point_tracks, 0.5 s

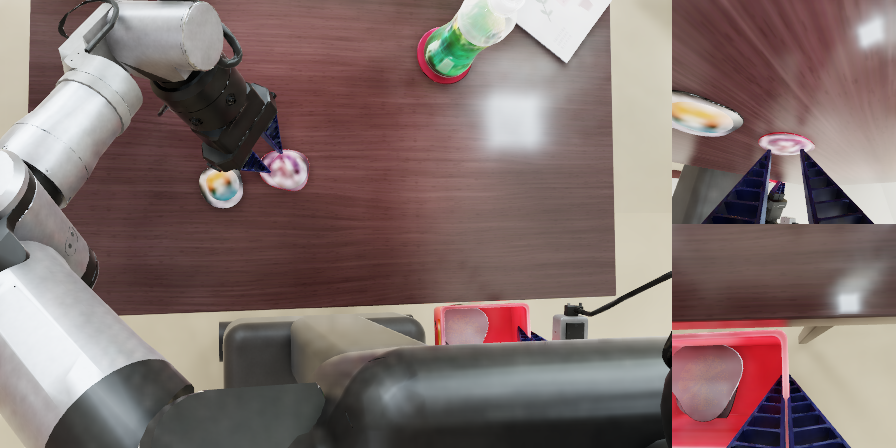R 302 173 959, -18 -47 87, 98 -2 19, 5. L -94 -94 847, 29 33 90, 51 -85 15, 31. Camera 865, 18 -6 -98
0: (559.8, 382.8, 0.855)
1: (515.6, 331.3, 0.957)
2: (529.6, 330.5, 0.962)
10: (233.3, 117.2, 0.740)
11: (280.0, 143.9, 0.851)
12: (261.1, 173.5, 0.844)

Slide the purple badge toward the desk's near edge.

0: (559.9, 382.8, 0.855)
1: (516.9, 331.2, 0.957)
2: (528.3, 330.6, 0.961)
10: (229.6, 113.0, 0.741)
11: (277.0, 139.8, 0.853)
12: (258.2, 169.5, 0.845)
